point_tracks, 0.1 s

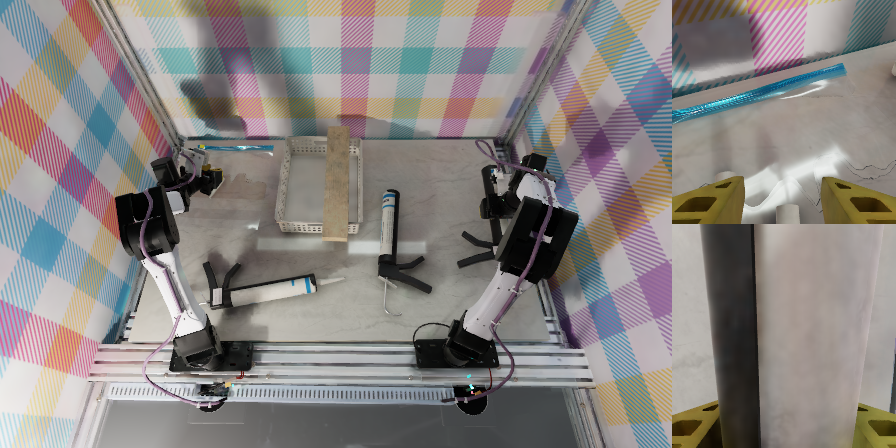R 465 -30 1071, 4 25 97, 100 -2 -3, 49. L -385 -172 1158, 38 -52 77, 91 35 -22, 37. Camera 980, -1 -51 -86
0: (513.8, 200.8, 0.955)
1: (484.1, 213.7, 1.072)
2: (508.1, 213.3, 1.070)
10: (186.9, 186.1, 1.066)
11: (221.1, 172.3, 1.152)
12: (205.8, 166.4, 1.164)

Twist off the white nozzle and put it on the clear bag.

0: (508.2, 212.7, 0.983)
1: (486.6, 228.0, 1.096)
2: (495.3, 228.1, 1.096)
10: (183.1, 179.8, 1.038)
11: (218.5, 166.4, 1.123)
12: (202.8, 160.6, 1.137)
